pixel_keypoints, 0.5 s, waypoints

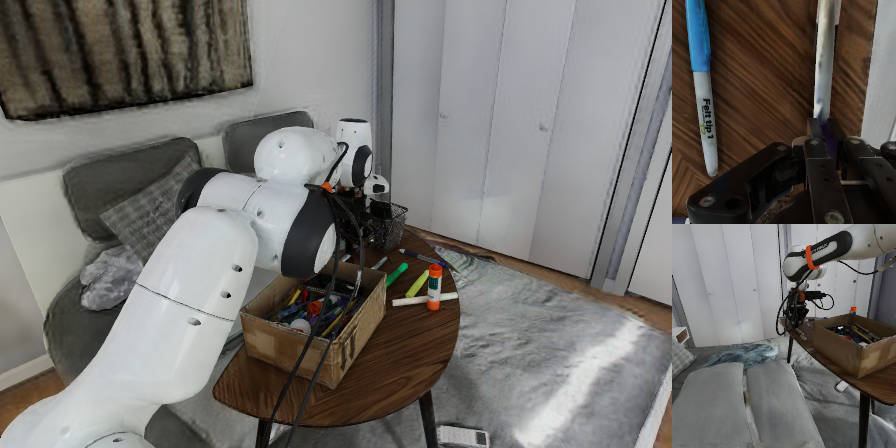R 39 68 1107, 0 88 47, -82 -27 50, 10. Camera 590, -5 -89 -45

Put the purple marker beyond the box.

R521479489525541490519538486
